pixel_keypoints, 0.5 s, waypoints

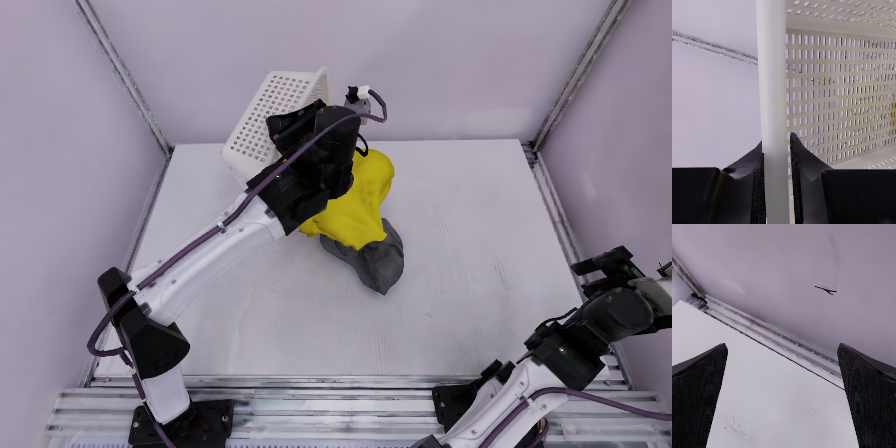R 506 91 634, 80 -49 35, 58 78 -24, 88. L -101 -175 626, -37 -72 59, 42 43 80, 12. Camera 829, -3 -55 -83

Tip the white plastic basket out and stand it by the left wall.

R750637500765541500812616500 L482428530461370519457358535
